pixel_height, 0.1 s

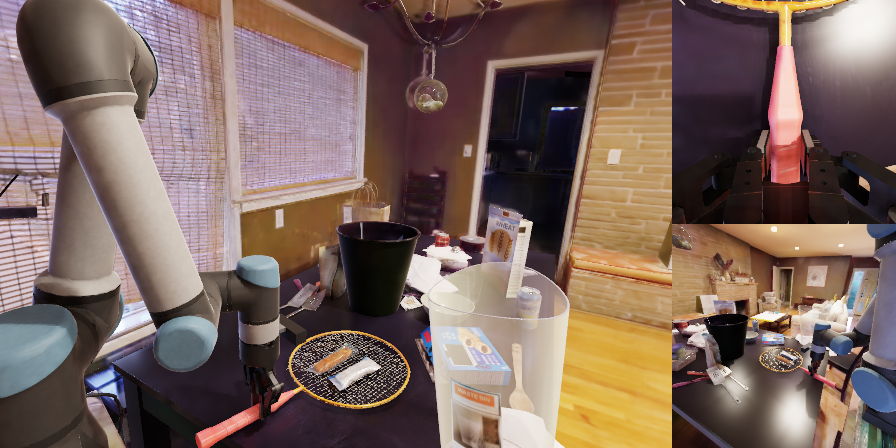R -139 509 598, -1 100 0, 67 0 -74, 24. Camera 545, 0 22 98, 100 -2 0

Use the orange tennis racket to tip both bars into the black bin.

R261376099501500499476
